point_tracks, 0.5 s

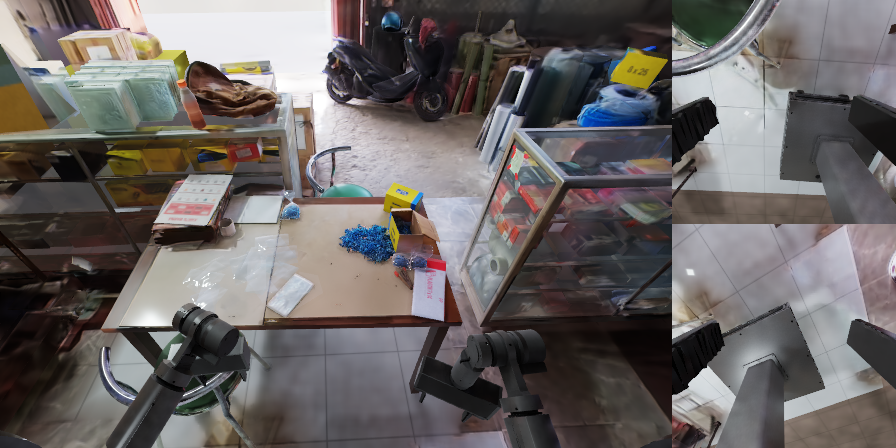R 263 449 787, 1 73 68, 91 28 -31, 96. L -292 403 836, 0 73 68, 99 -8 8, 96. Base. Camera 965, -1 -73 -68
0: (455.0, 387.9, 0.705)
1: (419.7, 395.8, 0.805)
2: (467.4, 417.6, 0.769)
10: (211.9, 358.0, 0.754)
11: (246.8, 375.6, 0.841)
12: (201.5, 381.1, 0.831)
base: (0.000, 0.000, 0.000)

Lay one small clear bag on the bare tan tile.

0: (455.1, 387.9, 0.705)
1: (419.8, 395.8, 0.805)
2: (467.5, 417.6, 0.769)
10: (211.9, 357.9, 0.754)
11: (246.8, 375.5, 0.841)
12: (201.5, 381.0, 0.831)
base: (0.026, -0.001, 0.002)
